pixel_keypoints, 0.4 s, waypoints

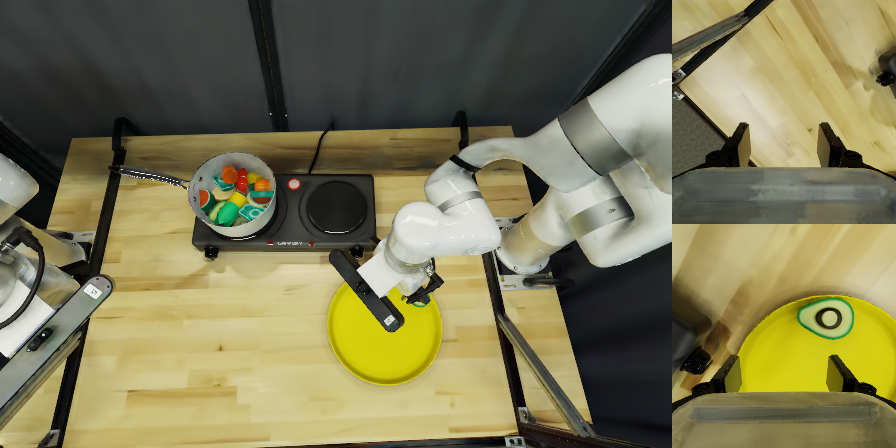R 122 117 824, 0 40 92, 61 72 -32, 79. L -399 139 592, -1 40 92, 57 -75 33, 59. Camera 886, 1 -40 -91

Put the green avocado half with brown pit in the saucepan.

R590583529563581523593630527 L180610500260603501217671499
